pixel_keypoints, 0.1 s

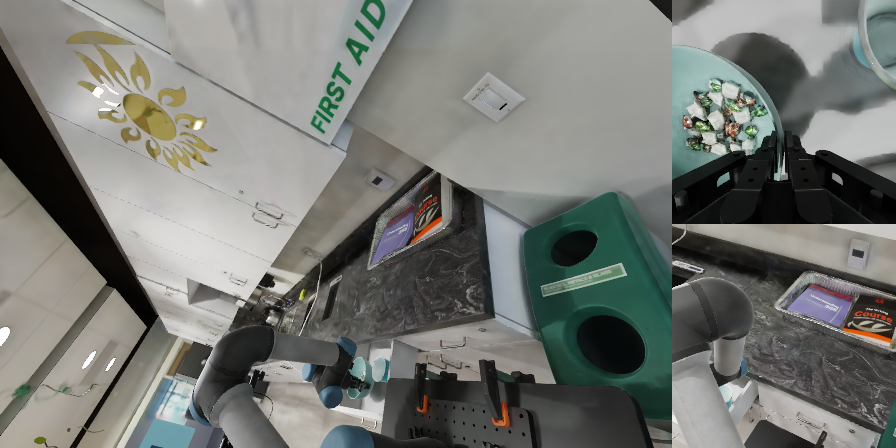R 126 686 1148, 79 45 41, 49 -6 -87, 5. Camera 767, -88 -42 -22

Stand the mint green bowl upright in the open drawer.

R512734505534742500535744510
